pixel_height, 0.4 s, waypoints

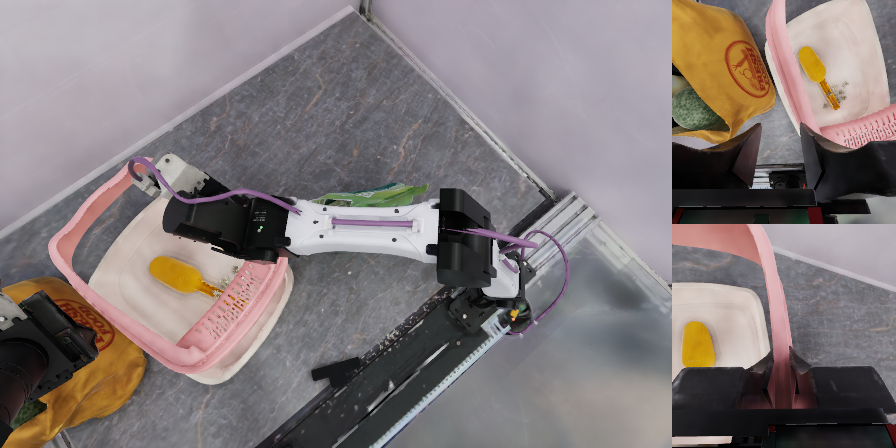R -230 623 228, -59 51 62, 63 -19 76, 13. L -359 504 -22, -36 82 45, 83 7 55, 48. Camera 801, 0 96 27, 100 0 0

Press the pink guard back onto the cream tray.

R213217156507497501487 L092332250513470529504
